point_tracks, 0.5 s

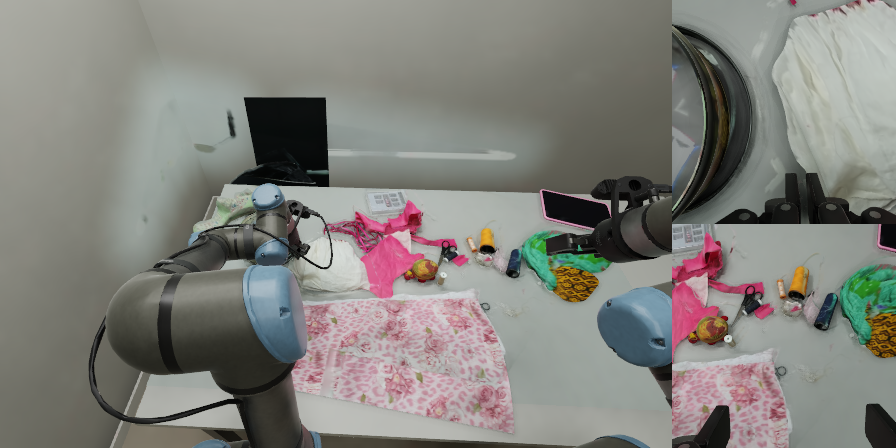R 471 56 677, 4 24 97, 100 4 -6, 88. L -126 97 1074, 15 52 84, 90 29 -34, 9. Camera 961, 0 -66 -75
0: (617.0, 240.5, 0.561)
1: (543.6, 250.7, 0.680)
2: (599.3, 253.1, 0.674)
10: (286.0, 236.1, 0.973)
11: (300.2, 256.0, 1.069)
12: (292.4, 253.1, 1.079)

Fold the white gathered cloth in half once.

0: (617.0, 240.5, 0.561)
1: (543.6, 250.6, 0.680)
2: (599.3, 253.0, 0.674)
10: (296.9, 228.1, 0.959)
11: (305.8, 250.5, 1.055)
12: (299.9, 248.9, 1.059)
